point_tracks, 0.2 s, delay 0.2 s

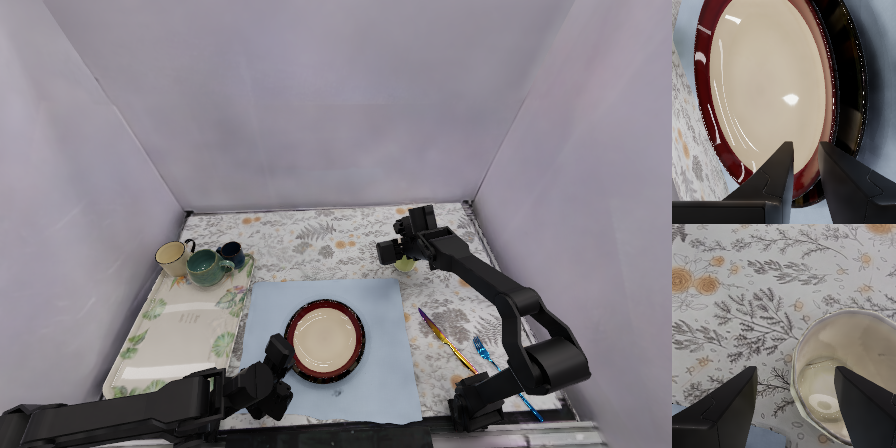R 194 66 811, -15 4 99, 97 -21 15, 39. L -112 339 657, 53 7 84, -40 90 19, 13. Camera 797, -2 -66 -75
0: (419.1, 248.1, 0.693)
1: (391.7, 248.3, 0.807)
2: (410.1, 243.8, 0.816)
10: (249.9, 385.7, 0.556)
11: (287.1, 369.5, 0.660)
12: (292.2, 358.7, 0.654)

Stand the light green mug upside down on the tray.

0: (415.6, 249.3, 0.715)
1: (389.5, 249.4, 0.829)
2: (407.6, 245.0, 0.838)
10: (251.6, 381.2, 0.555)
11: (292.1, 369.7, 0.653)
12: (294.7, 349.5, 0.651)
